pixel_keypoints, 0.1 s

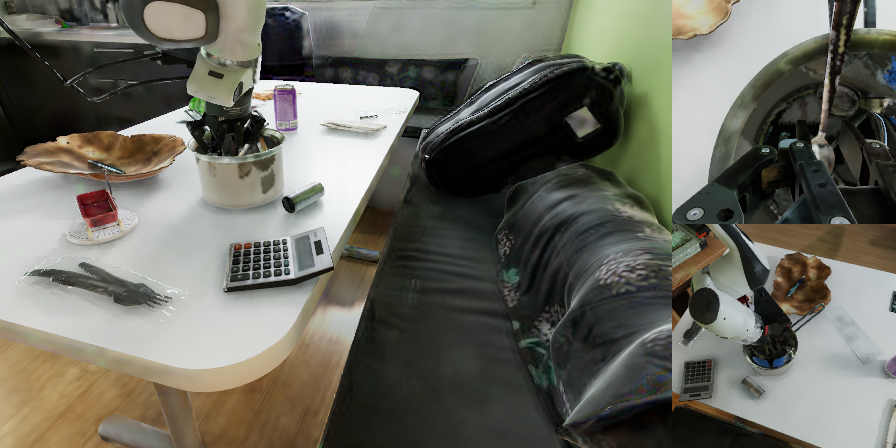R -207 -125 722, -25 61 75, 81 -29 51, 29. Camera 323, 0 -87 -50

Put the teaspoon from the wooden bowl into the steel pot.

R392301475378389480401383477
